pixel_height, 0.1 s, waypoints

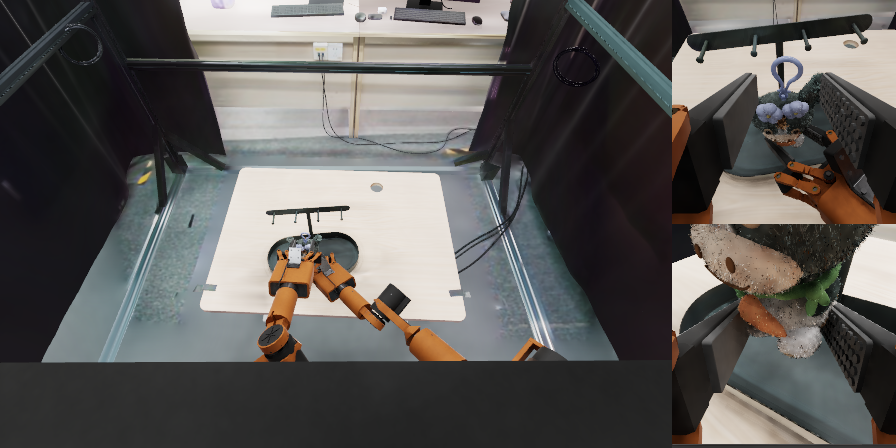R -86 854 480, -52 43 74, 82 0 57, 45. L -89 706 431, 6 50 86, 100 0 -7, 41. Base. Camera 932, 0 82 58, 100 1 0

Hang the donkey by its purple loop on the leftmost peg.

R309257079499501500495 L304245224500501500501 B500500500
